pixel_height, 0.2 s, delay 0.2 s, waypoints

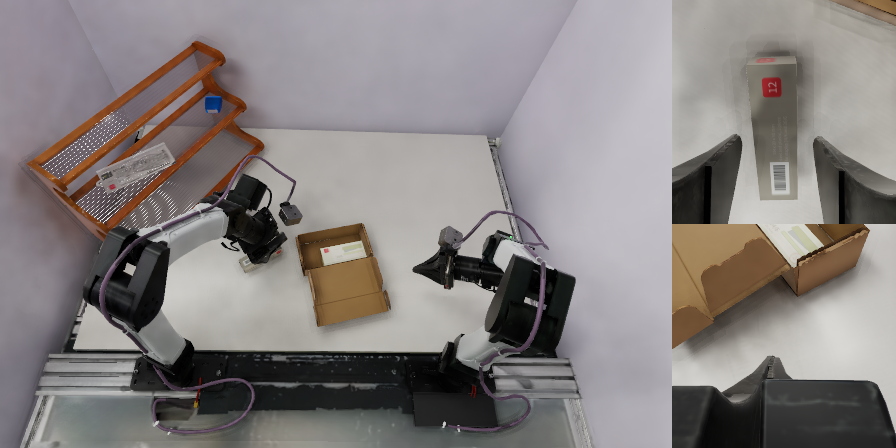R 238 883 417, -91 29 30, 31 0 95, 0. L -145 924 479, 36 91 22, 53 0 -85, 52. Camera 969, 4 85 52, 100 -5 0

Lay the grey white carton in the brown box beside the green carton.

R417269087500500500500 L262252032499496503491
